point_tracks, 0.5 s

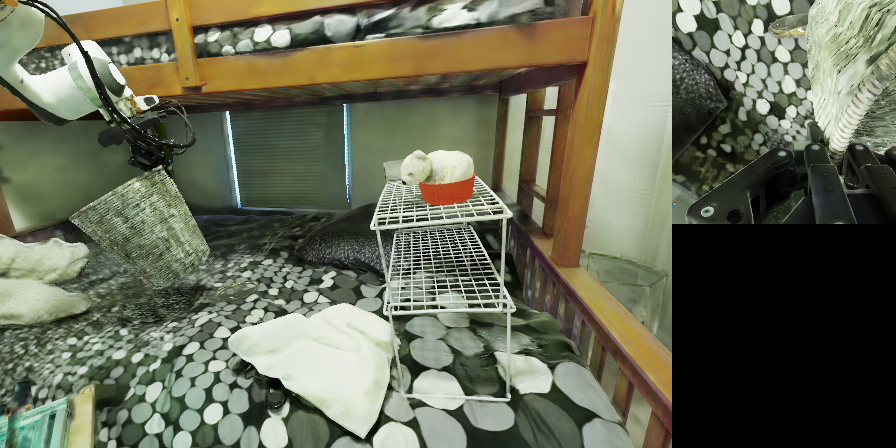R -469 -134 958, 32 77 55, -90 43 -8, 11. Camera 553, -6 -95 -29
0: (141.0, 136.8, 0.892)
1: (173.5, 173.5, 0.959)
2: (163.1, 178.2, 0.957)

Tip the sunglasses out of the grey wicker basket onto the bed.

0: (153.1, 165.6, 0.931)
1: (163.8, 204.7, 0.994)
2: (156.5, 204.3, 0.991)
